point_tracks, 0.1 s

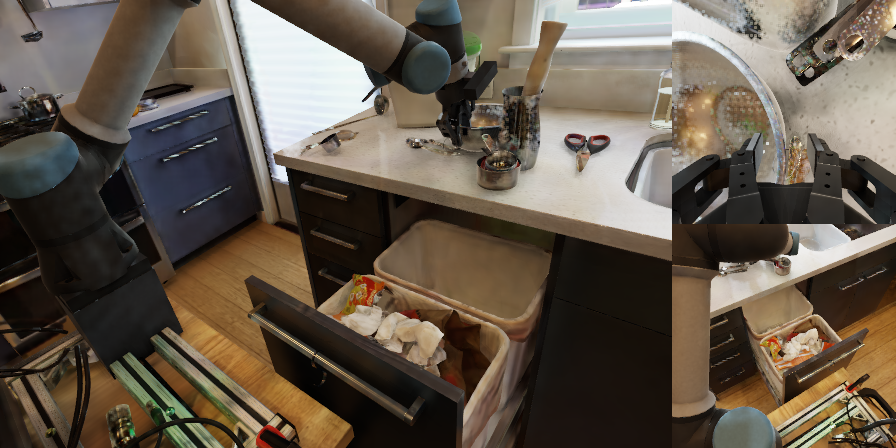R 292 -212 908, 38 62 69, -58 74 -34, 40. Camera 382, -13 -85 -51
0: (452.8, 88.6, 0.825)
1: (467.6, 124.5, 0.918)
2: (455.5, 141.5, 0.898)

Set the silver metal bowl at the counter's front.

0: (453.9, 93.3, 0.837)
1: (468.7, 127.9, 0.930)
2: (456.8, 144.9, 0.909)
